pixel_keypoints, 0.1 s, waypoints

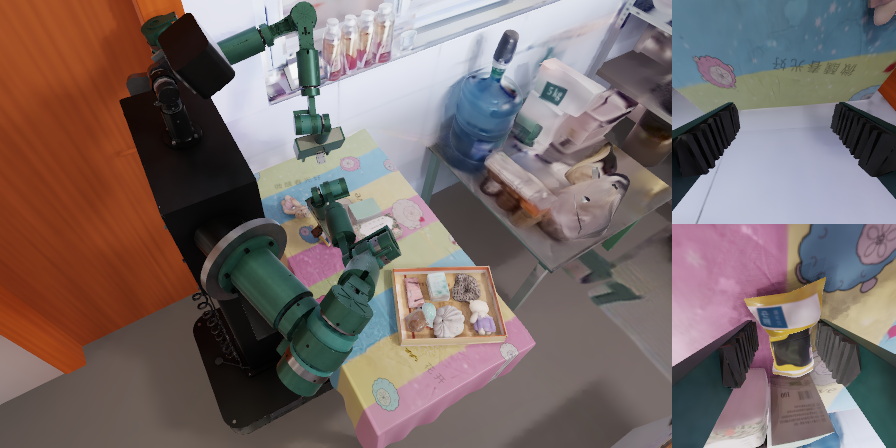R -19 35 1456, 12 38 92, -52 -76 38, 50. L -73 -236 1484, -15 14 98, -94 30 -19, 79. Camera 1230, 0 -58 -81

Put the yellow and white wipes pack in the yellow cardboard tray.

R489497498501531496487504499 L483380500464403499493390501
